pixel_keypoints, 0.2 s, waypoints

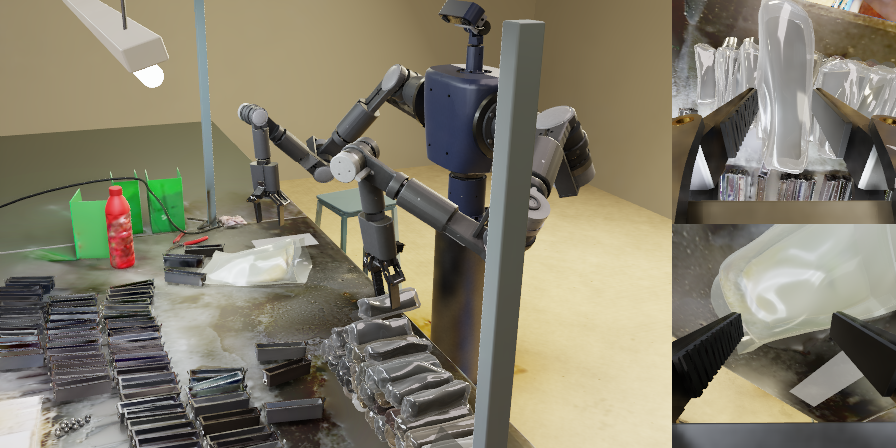R -202 -2 2295, 7 93 35, -86 -11 49, 74. L 110 158 1591, 16 90 42, 51 29 -81, 49. Camera 956, 0 -94 -34

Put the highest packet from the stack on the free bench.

R431444500448501500423496500 L540517528554597530538581526
